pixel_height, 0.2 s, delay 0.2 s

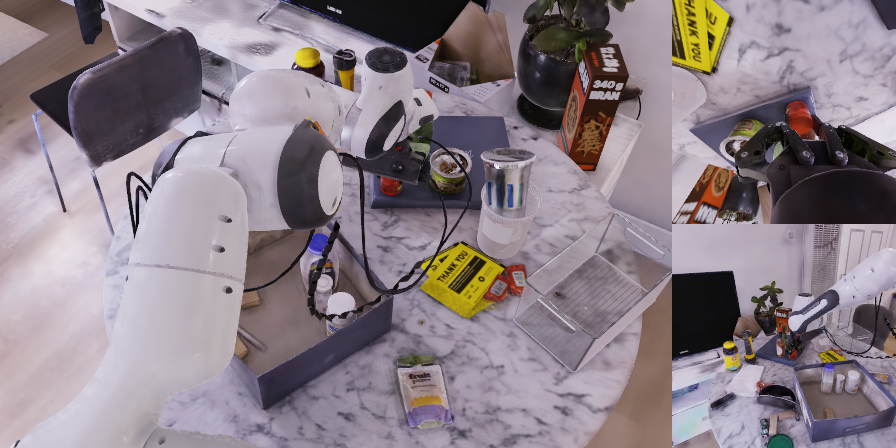R 109 963 945, 9 98 20, -92 1 38, 44. Camera 1039, 0 76 65, 100 0 0

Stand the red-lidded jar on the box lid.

R394174072503499501520
